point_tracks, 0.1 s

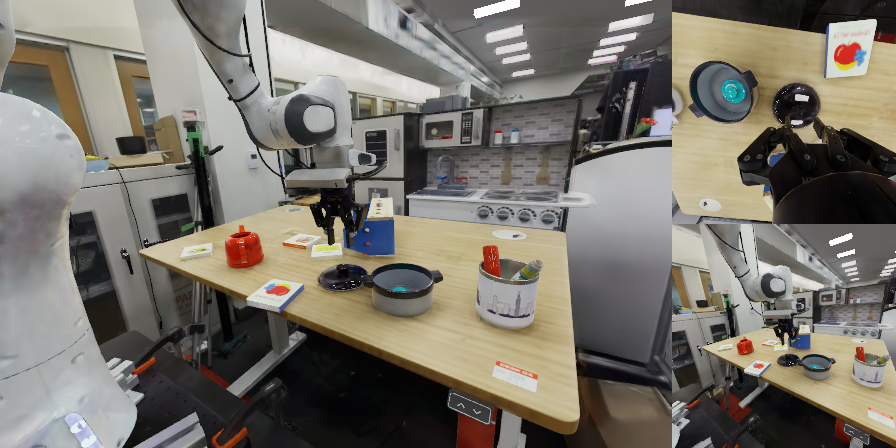R 10 42 676, 7 96 28, -87 -8 49, 47. Camera 331, -8 -96 -28
0: (336.7, 191.1, 0.643)
1: (353.2, 243.3, 0.660)
2: (328.2, 240.3, 0.693)

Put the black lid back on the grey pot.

0: (336.7, 201.2, 0.650)
1: (354.1, 252.8, 0.666)
2: (327.2, 249.0, 0.701)
